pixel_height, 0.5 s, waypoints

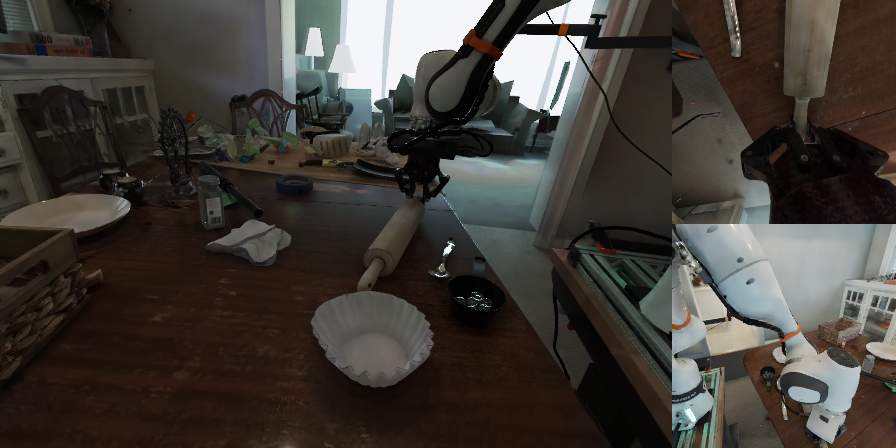R 218 310 806, 1 100 -2, -92 2 40, 24. Camera 334, 2 42 91, 100 -5 0

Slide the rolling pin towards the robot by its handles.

R427205026502500501476
